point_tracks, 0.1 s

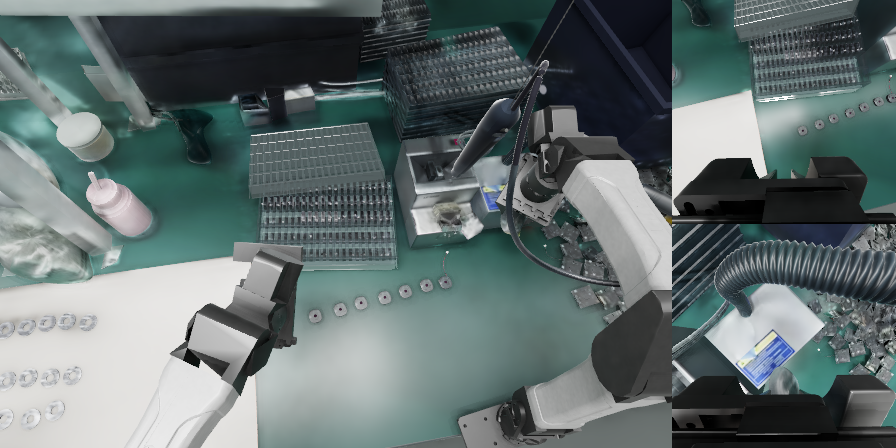R 343 -14 737, 25 13 96, 82 50 -28, 41. L -98 171 628, 2 2 100, 100 7 -3, 21. Camera 788, 0 -41 -91
0: (528.8, 205.3, 0.622)
1: (499.6, 208.9, 0.745)
2: (529.5, 224.5, 0.728)
10: (260.1, 351.3, 0.508)
11: (288.7, 329.0, 0.627)
12: (263.9, 327.1, 0.628)

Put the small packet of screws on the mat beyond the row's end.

0: (548.8, 222.5, 0.587)
1: (510.8, 217.9, 0.710)
2: (540.3, 228.6, 0.700)
10: (260.0, 351.3, 0.508)
11: (288.6, 329.1, 0.627)
12: (264.0, 327.2, 0.628)
